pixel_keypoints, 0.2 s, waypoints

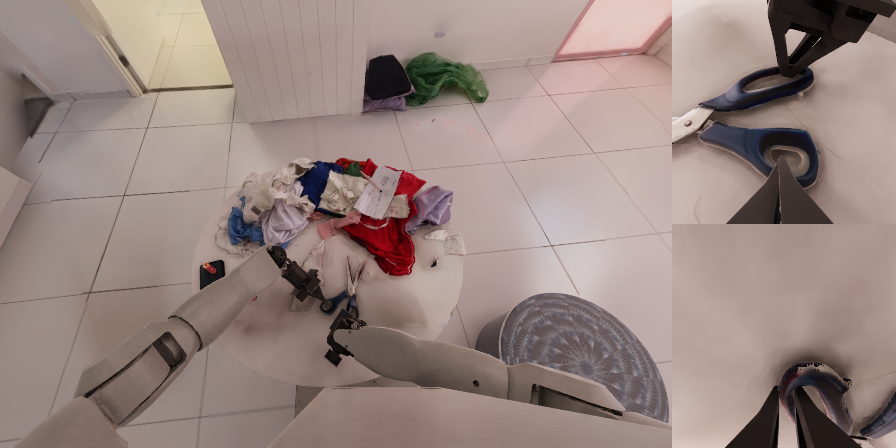R 55 313 829, 16 26 95, -81 -51 28, 11. L -38 241 857, 70 69 20, -60 71 -36, 0. Base. Head 0 62. Camera 894, -2 -47 -88

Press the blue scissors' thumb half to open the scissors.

R516660497523656500518650496 L461577502486619502490611502 B500500500
